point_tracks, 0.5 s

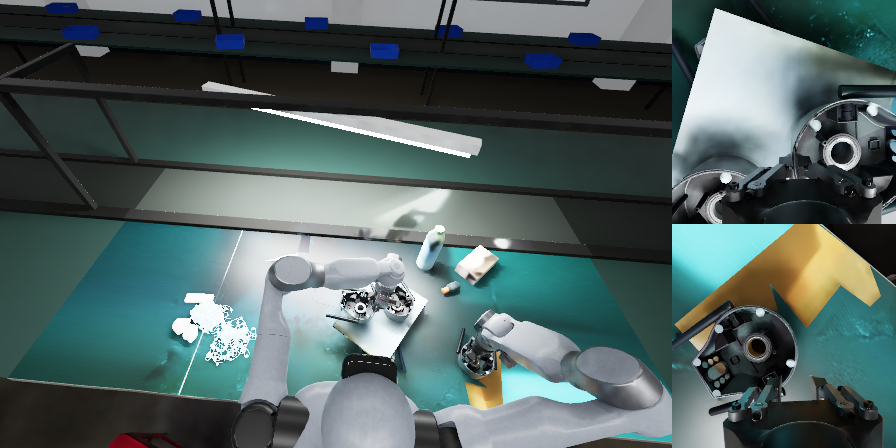R 483 497 1100, -1 64 77, -80 45 -38, 32. L 157 351 1204, -9 66 75, -94 -29 15, 5. Camera 1240, 3 -67 -74
0: (479.0, 348.3, 1.008)
1: (471.2, 354.2, 1.110)
2: (462.3, 363.0, 1.090)
10: (380.7, 296.8, 1.114)
11: (371.8, 309.9, 1.205)
12: (377.8, 312.0, 1.202)

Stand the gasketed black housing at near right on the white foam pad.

0: (479.5, 349.0, 1.009)
1: (472.2, 355.1, 1.111)
2: (463.3, 364.1, 1.091)
10: (380.6, 296.5, 1.114)
11: (372.4, 309.8, 1.206)
12: (377.1, 311.5, 1.203)
